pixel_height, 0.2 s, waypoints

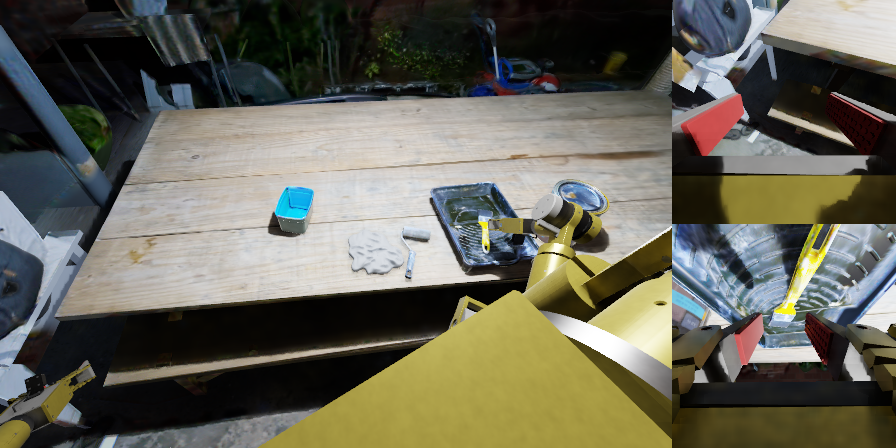R 504 757 642, 2 75 66, -100 0 3, 46. L -646 807 222, -37 68 63, 88 3 48, 83. Base. Head -30 48. Camera 859, 0 76 65, 100 0 0

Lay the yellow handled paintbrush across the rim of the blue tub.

R500225102500500500491 L066375051500500500500 B500500500 E500500
